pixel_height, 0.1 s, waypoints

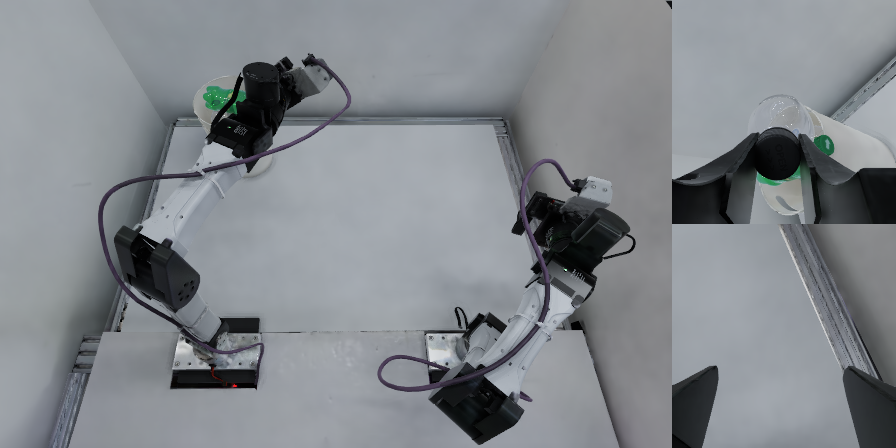R 447 693 392, 26 39 88, 95 5 -30, 88. L -128 545 650, 17 19 97, 58 77 -25, 29. Camera 956, 0 88 48, 100 0 0

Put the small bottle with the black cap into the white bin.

R543218264499501501501 L263054444516475500471
